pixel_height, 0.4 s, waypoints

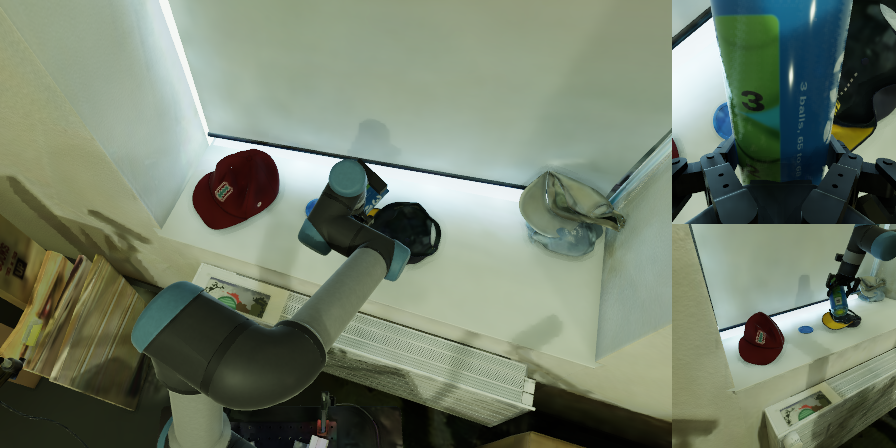R 20 1113 621, 4 96 27, 70 17 -70, 70. Camera 1293, -1 89 46, 100 2 0

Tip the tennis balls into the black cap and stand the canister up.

R360217151484511508460
